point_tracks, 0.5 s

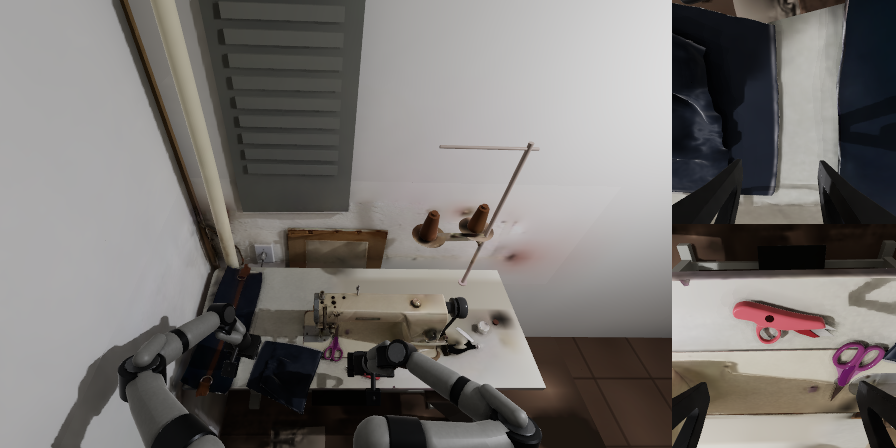R 99 444 1085, -4 50 87, -100 -3 -3, 89. L -289 436 1166, 7 71 70, -97 -11 21, 46. Camera 1207, 3 -71 -71
0: (373.1, 361.6, 0.981)
1: (385.6, 368.1, 1.086)
2: (350.4, 367.6, 1.083)
10: (239.6, 337.7, 1.083)
11: (240.0, 353.4, 1.173)
12: (258.3, 357.2, 1.159)

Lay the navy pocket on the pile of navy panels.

10: (243.2, 338.9, 1.102)
11: (243.7, 354.8, 1.192)
12: (261.3, 359.0, 1.176)
